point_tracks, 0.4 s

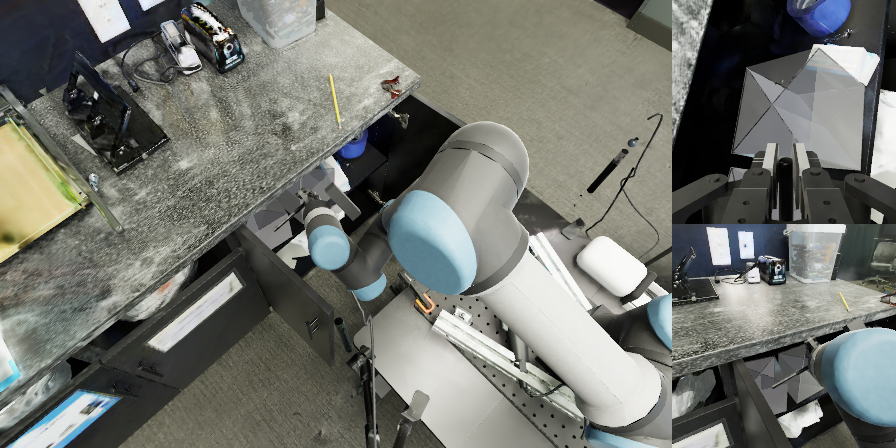R -54 -63 1073, -14 -39 91, 65 65 38, 9. Camera 1231, 0 -45 -89
0: (319.7, 216.9, 0.964)
1: (310.5, 194.9, 1.067)
2: (318.3, 202.8, 1.078)

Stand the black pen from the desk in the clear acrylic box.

0: (318.0, 221.2, 1.032)
1: (312.5, 197.7, 1.134)
2: (316.1, 203.6, 1.143)
